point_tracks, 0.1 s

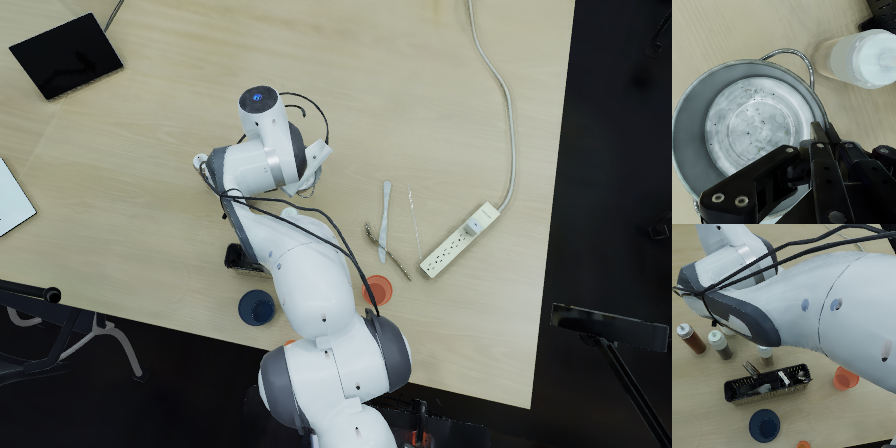R -127 -97 1180, 4 36 93, -63 74 -26, 5. Camera 1284, 0 -26 -97
0: (275.8, 159.8, 1.068)
1: (286.6, 180.1, 1.183)
2: (279.9, 187.4, 1.176)

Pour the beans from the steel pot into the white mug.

0: (274.6, 166.8, 1.128)
1: (292.8, 188.4, 1.237)
2: (287.3, 194.1, 1.233)
